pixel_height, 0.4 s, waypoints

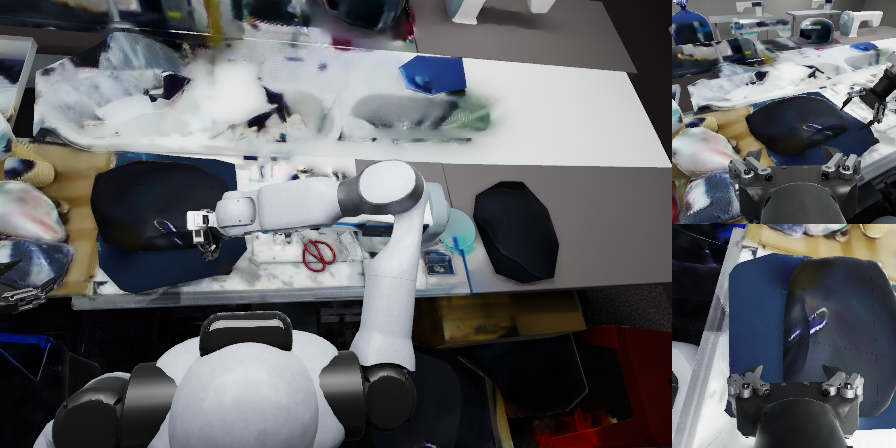R -191 1056 412, -41 90 15, -19 -24 95, 90. L -473 889 257, 27 58 77, 95 -4 -31, 90. Camera 1137, 16 90 41, 98 -18 0

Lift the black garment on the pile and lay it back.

R200237072502502498500
